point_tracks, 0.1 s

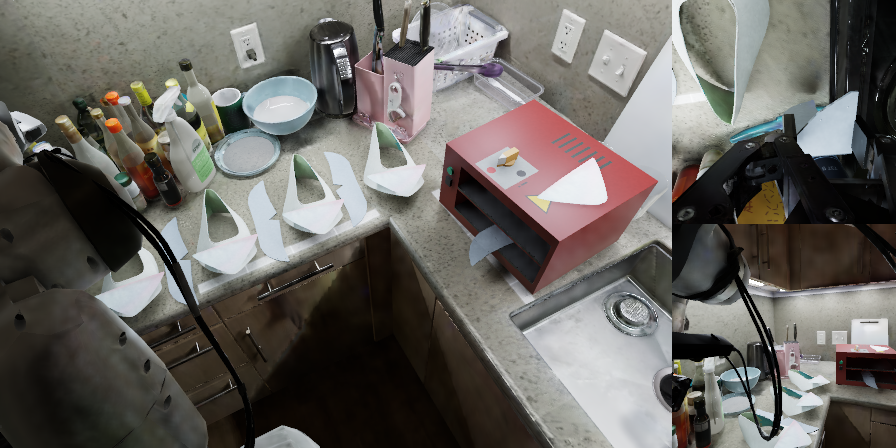R -599 -19 892, -9 60 80, -94 21 -27, 43. Camera 862, -10 -61 -79
0: (9.1, 173.7, 0.796)
1: (55.9, 211.5, 0.901)
2: (20.7, 217.9, 0.884)

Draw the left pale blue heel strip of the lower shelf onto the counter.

0: (17.5, 190.7, 0.816)
1: (51.2, 231.5, 0.909)
2: (37.9, 234.0, 0.902)
